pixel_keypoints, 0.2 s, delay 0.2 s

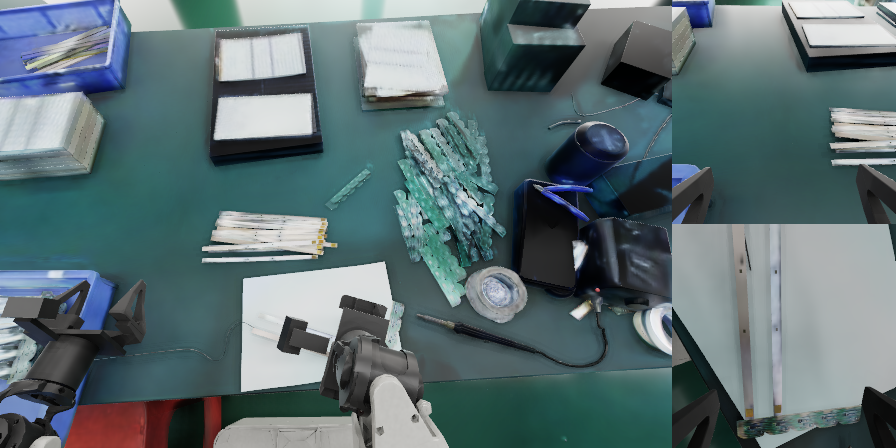R 19 187 508, -11 19 98, 27 -94 22, 89. L -347 100 494, 3 -70 71, 100 1 -4, 89. Camera 624, 0 -42 -91

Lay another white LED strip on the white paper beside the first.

done
